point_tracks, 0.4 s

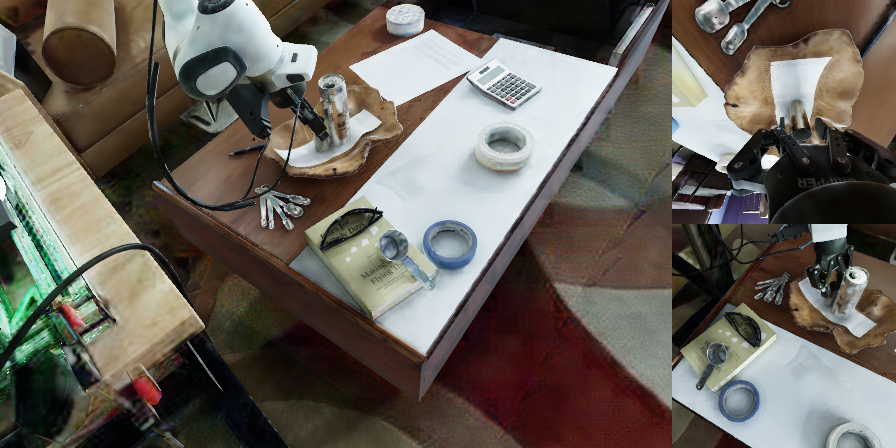R -42 -204 992, 41 41 81, -50 -65 58, 56. Camera 721, -11 -61 -78
0: (288.5, 92.2, 0.894)
1: (325.0, 137.9, 0.970)
2: (308.1, 119.0, 1.014)

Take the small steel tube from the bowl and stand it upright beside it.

0: (287.8, 92.0, 0.894)
1: (319.4, 132.1, 0.982)
2: (312.3, 124.2, 1.001)
